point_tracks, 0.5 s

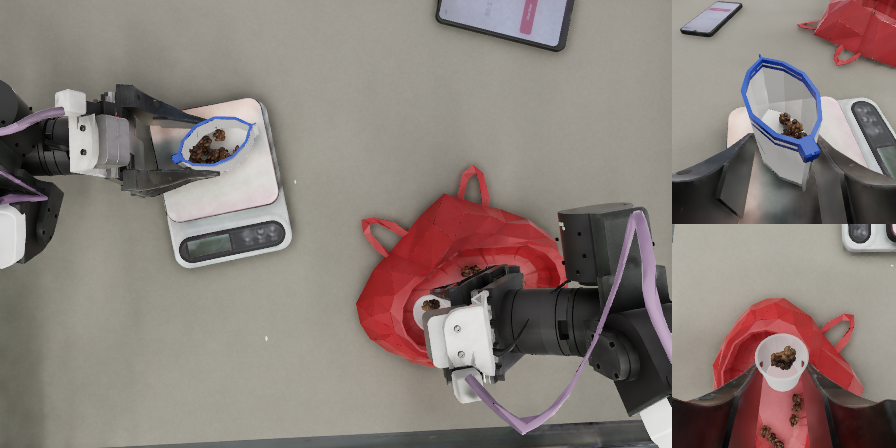R 109 89 613, -79 9 61, -15 -99 -6, 34. L -141 -82 641, 99 -4 12, 4 100 -2, 49. Camera 706, 9 -2 -100
0: (559.2, 310.9, 0.540)
1: (444.7, 336.1, 0.615)
2: (437.2, 284.7, 0.612)
10: (90.2, 151.2, 0.627)
11: (207.0, 180.5, 0.640)
12: (204.7, 116.8, 0.642)

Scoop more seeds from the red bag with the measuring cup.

0: (513.4, 265.2, 0.519)
1: (391.3, 280.4, 0.585)
2: (388.4, 236.5, 0.578)
10: (90.1, 151.1, 0.627)
11: (206.8, 178.2, 0.640)
12: (204.6, 118.7, 0.642)
